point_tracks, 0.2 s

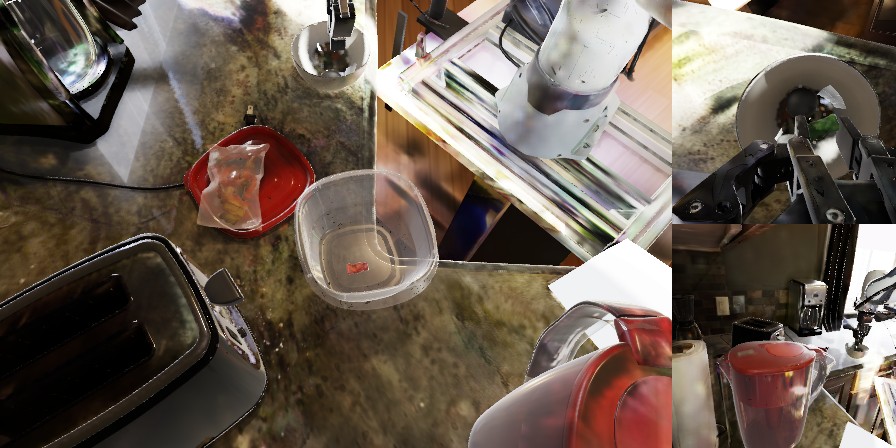R 1 -275 655, 0 45 90, 14 89 -44, 27. Camera 554, 0 -45 -89
0: (336.8, -46.7, 0.547)
1: (334.2, 23.4, 0.665)
2: (338.7, 46.2, 0.644)

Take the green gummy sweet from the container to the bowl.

0: (329.8, -51.6, 0.550)
1: (329.6, 25.5, 0.662)
2: (331.9, 35.3, 0.653)
